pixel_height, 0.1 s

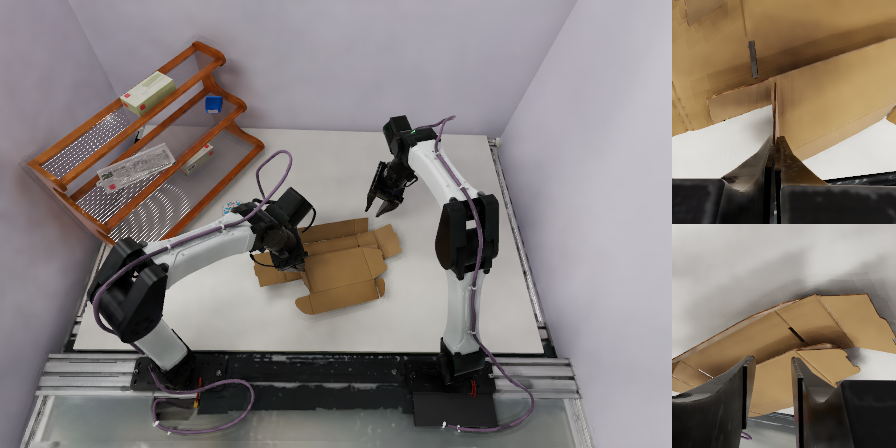R 138 865 577, -26 96 8, 91 27 -32, 28. L -44 879 416, 25 93 26, 91 -32 25, 1. Camera 969, 4 85 52, 100 -5 0

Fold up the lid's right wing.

R370209111491529497505 L300266090500500500499
